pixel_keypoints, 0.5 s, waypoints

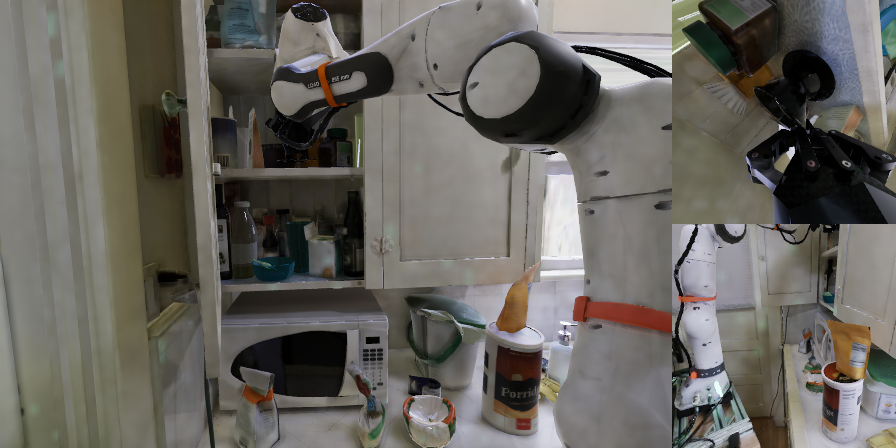R -151 -249 886, -30 39 87, -53 69 -49, 11. Camera 598, -1 -99 -10

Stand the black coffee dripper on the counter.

R435282232432346264426353266
